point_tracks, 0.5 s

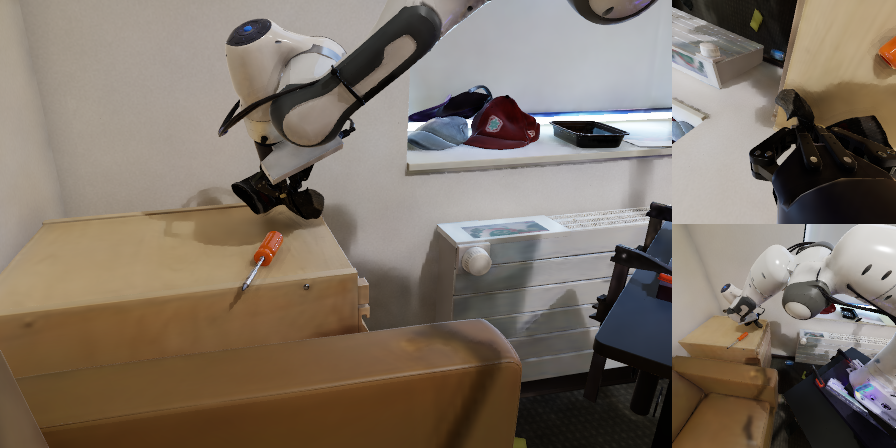R -86 -54 977, 11 63 77, -84 47 -26, 14. Camera 341, -1 -94 -35
0: (279.3, 150.3, 0.885)
1: (299.1, 192.2, 0.981)
2: (284.1, 200.2, 0.973)

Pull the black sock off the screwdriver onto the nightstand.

0: (279.7, 152.2, 0.890)
1: (295.6, 195.6, 0.984)
2: (286.8, 200.2, 0.979)
